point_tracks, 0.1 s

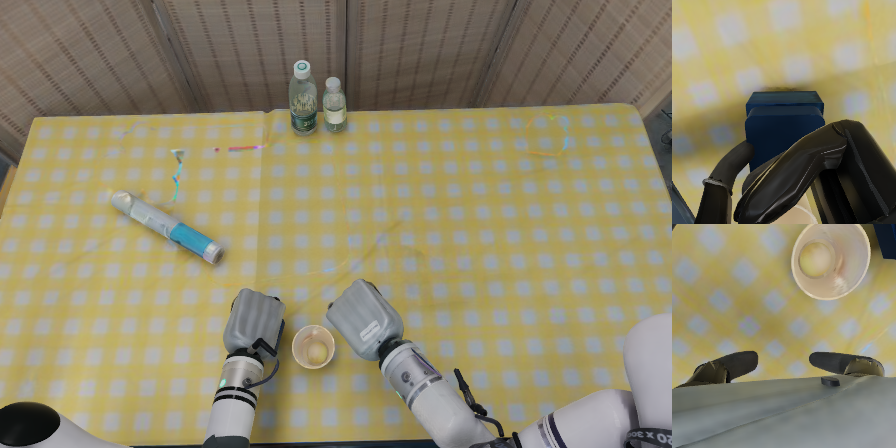R 42 167 729, 0 41 91, -73 -62 27, 43, tips -15 96 123, -25 131 136, -30 87 92, -42 91 72, -59 88 68. L -133 189 788, 1 40 91, 24 -89 39, 45, tips 6 90 122, 25 127 139, 32 81 94, 39 80 74, 53 87 60. Camera 872, -1 -40 -92
0: (366.6, 309.5, 0.620)
1: (376.5, 339.8, 0.721)
2: (347.6, 313.4, 0.738)
3: (-0.015, 0.096, 0.123)
4: (-0.025, 0.131, 0.136)
5: (-0.030, 0.087, 0.092)
6: (-0.042, 0.091, 0.072)
7: (-0.059, 0.088, 0.068)
10: (247.1, 316.8, 0.678)
11: (265.9, 313.5, 0.801)
12: (254.6, 349.8, 0.775)
13: (0.006, 0.090, 0.122)
14: (0.025, 0.127, 0.139)
15: (0.032, 0.081, 0.094)
16: (0.039, 0.080, 0.074)
17: (0.053, 0.087, 0.060)

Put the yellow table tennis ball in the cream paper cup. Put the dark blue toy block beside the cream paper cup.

0: (381.9, 305.1, 0.619)
1: (391.6, 337.6, 0.719)
2: (359.3, 308.7, 0.738)
3: (-0.014, 0.096, 0.122)
4: (-0.025, 0.130, 0.136)
10: (252.1, 320.1, 0.683)
11: (266.1, 328.6, 0.796)
12: (262.7, 339.7, 0.789)
13: (0.006, 0.090, 0.123)
